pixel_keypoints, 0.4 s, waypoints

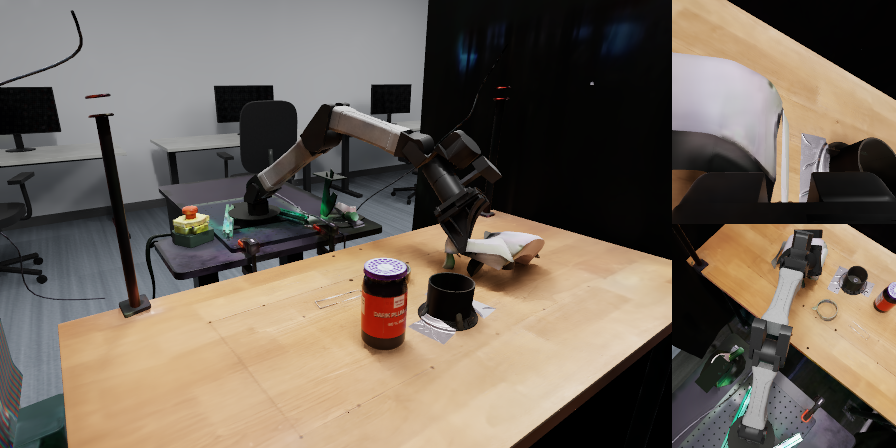R 257 50 855, 37 81 -45, -59 -16 -79, 4. Camera 400, 0 -95 -33

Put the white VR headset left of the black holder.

R598488476629558468624559476
